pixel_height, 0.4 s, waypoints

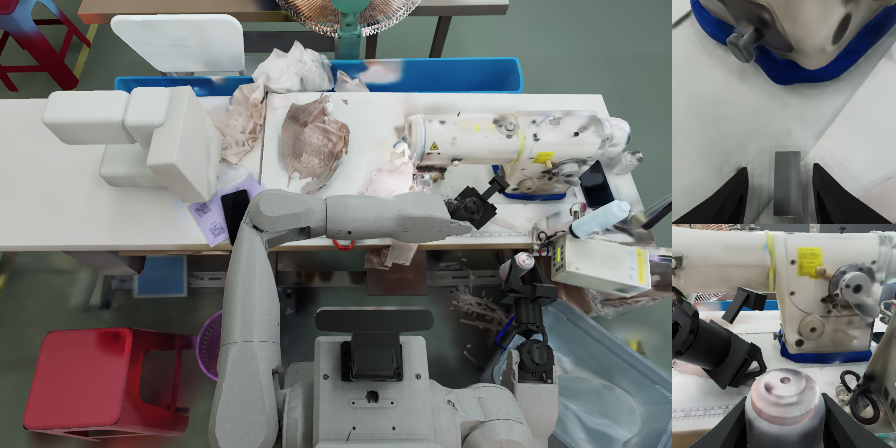R 424 887 311, 10 -2 100, 100 -1 -10, 42. L 391 988 525, 53 66 54, 65 10 -76, 40. Camera 1002, -1 91 42, 100 1 0

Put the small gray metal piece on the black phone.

R523263114500500501485 L481204006501501501497
